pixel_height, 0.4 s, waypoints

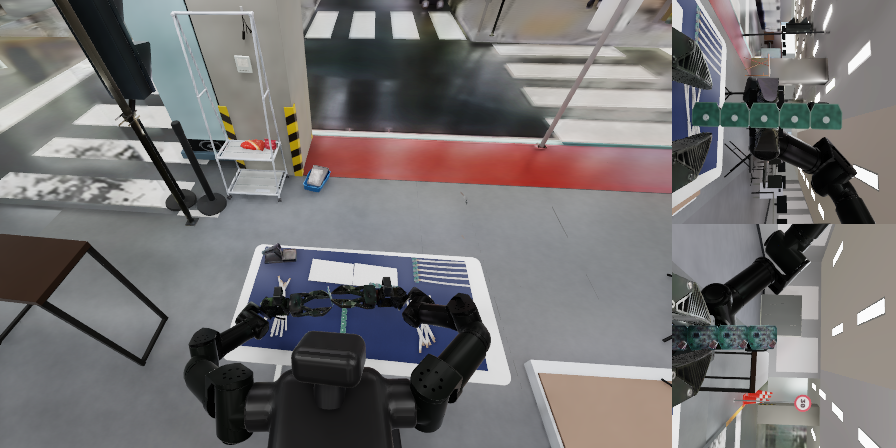R -27 1057 524, -100 -9 -2, -2 -1 100, 23. L -43 1117 528, 99 -10 2, 2 -1 -100, 42. Camera 1308, -1 76 65, 100 2 0

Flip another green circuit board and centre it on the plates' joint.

R335296249500500498490 L328303190500500500503
